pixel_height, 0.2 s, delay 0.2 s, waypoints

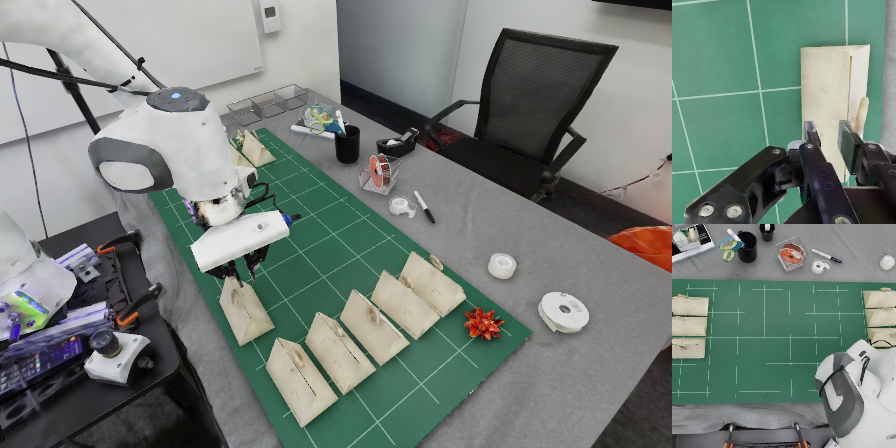R -198 504 412, 2 100 -1, -87 1 -49, 22. Camera 627, -4 68 74, 100 5 0

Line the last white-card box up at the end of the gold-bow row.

R230280130501499502541
